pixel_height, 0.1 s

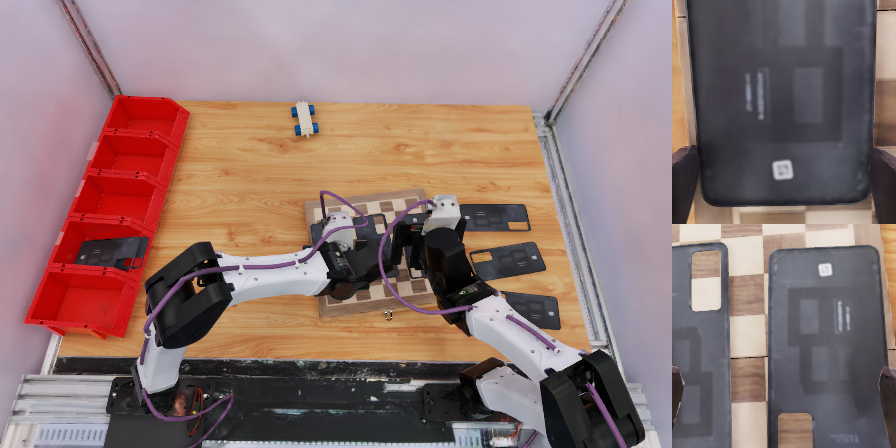R 181 887 462, -12 44 89, 99 8 9, 92. L 9 949 405, -7 78 62, 99 0 11, 76. Camera 992, 1 87 49, 100 -1 0

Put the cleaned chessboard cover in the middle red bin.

R417239105500500500501 L334271071501501495486
